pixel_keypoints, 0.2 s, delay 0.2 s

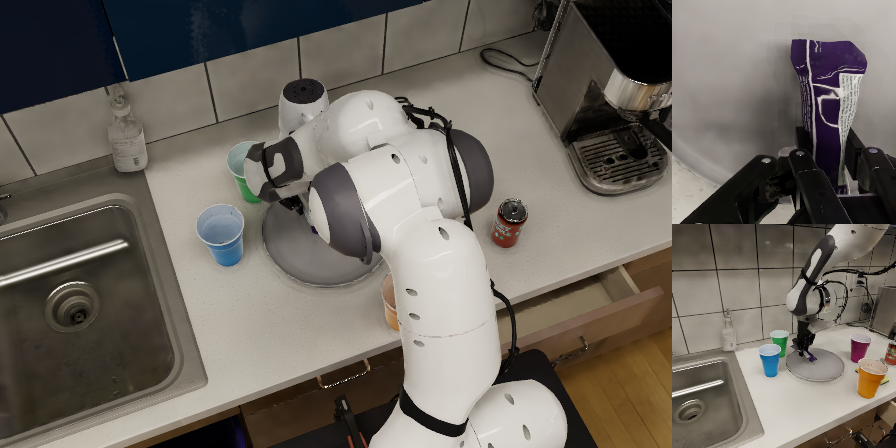R -63 -39 1512, -2 53 85, -80 50 -33, 26. Camera 1427, 0 -53 -85

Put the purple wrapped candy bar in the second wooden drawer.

R490410457494462456484465464
